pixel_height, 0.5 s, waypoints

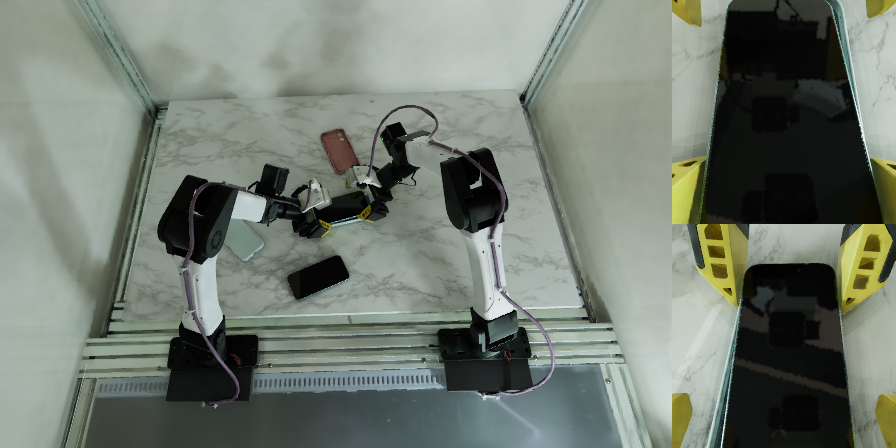R 32 945 554, -73 64 -24, -32 -2 95, 93. L -53 973 529, 77 61 18, 24 0 -97, 75. Camera 985, -2 89 46, 100 2 0

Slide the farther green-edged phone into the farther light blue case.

R354200042504502503501 L324214013500500500494
